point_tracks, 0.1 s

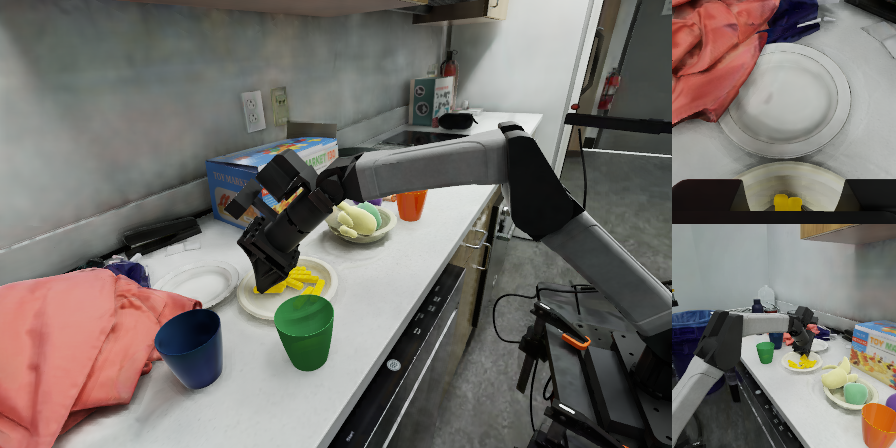R -128 109 596, -70 62 36, 6 -45 89, 20. Camera 374, -5 -89 -45
0: (309.7, 244.9, 0.553)
1: (262.2, 291.4, 0.578)
2: (267.9, 277.8, 0.614)

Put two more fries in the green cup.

0: (307.8, 238.0, 0.548)
1: (259.6, 282.0, 0.578)
2: (263.9, 272.4, 0.604)
